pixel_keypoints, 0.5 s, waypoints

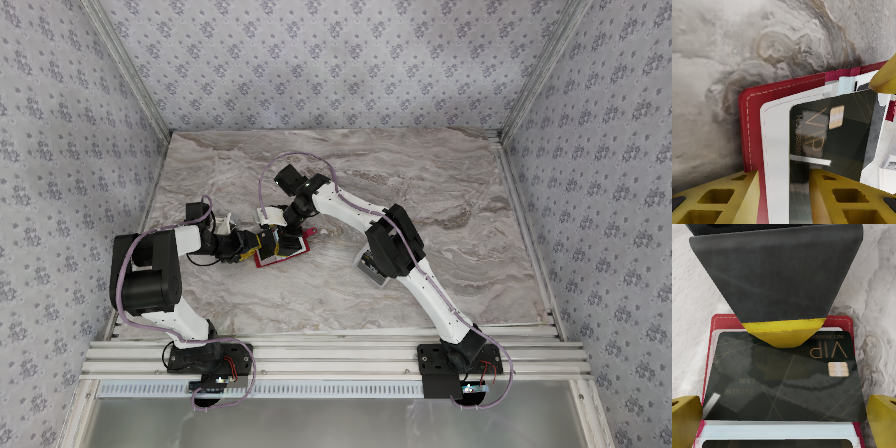R -173 40 1031, -61 59 53, -33 -80 50, 84. L -227 67 1040, 66 11 75, 66 -56 -50, 23. Camera 955, 0 -50 -87

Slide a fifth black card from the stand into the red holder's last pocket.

R461480490441540493432497487 L383535503425535503415550505
